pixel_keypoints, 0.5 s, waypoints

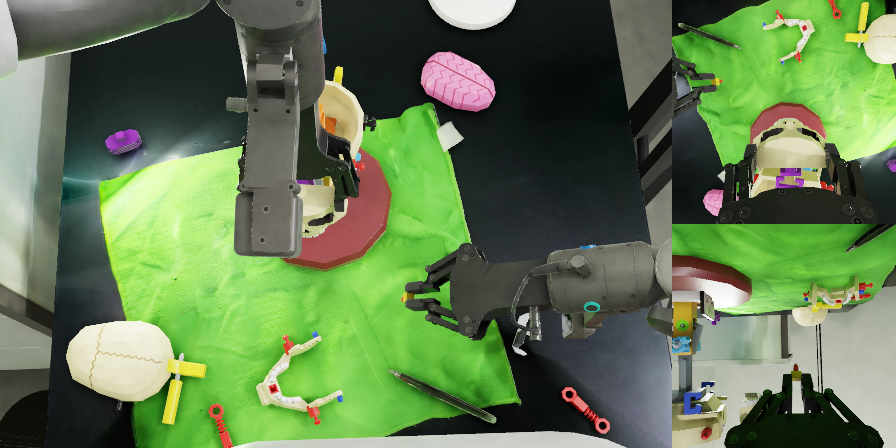R 79 72 769, -87 13 48, -3 95 -31, 9. L -32 -25 682, 3 54 84, -100 -6 7, 63. Camera 891, 0 -31 -95

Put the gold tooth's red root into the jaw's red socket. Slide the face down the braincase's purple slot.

R698592500579594498579623502 L461302492441435491487445496
